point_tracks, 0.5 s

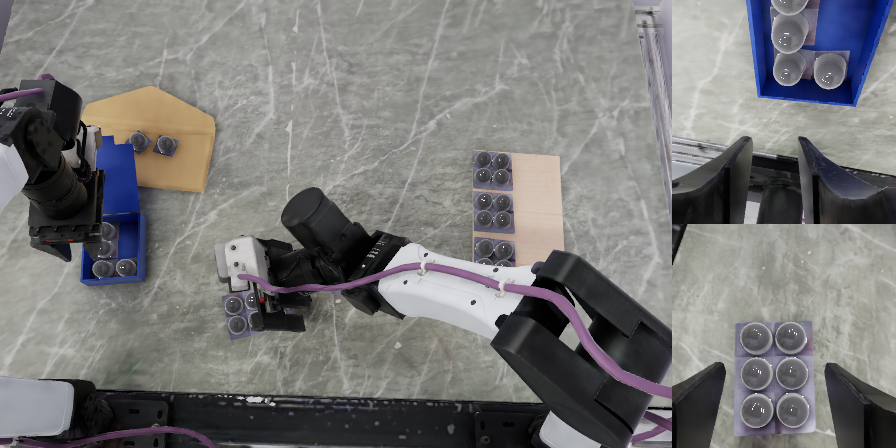R -115 106 782, -84 35 41, -23 -92 32, 67. L -342 33 763, -15 34 93, 98 -4 17, 29. Camera 833, 1 -33 -94
0: (325.4, 273.5, 0.733)
1: (257.8, 332.3, 0.768)
2: (246.4, 271.2, 0.796)
10: (51.7, 216.9, 0.651)
11: (99.5, 247.8, 0.767)
12: (60.3, 249.5, 0.759)

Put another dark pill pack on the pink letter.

0: (325.2, 278.8, 0.764)
1: (261.5, 337.0, 0.798)
2: (248.7, 277.7, 0.826)
10: (51.6, 216.9, 0.651)
11: (99.1, 247.8, 0.767)
12: (60.5, 249.4, 0.758)
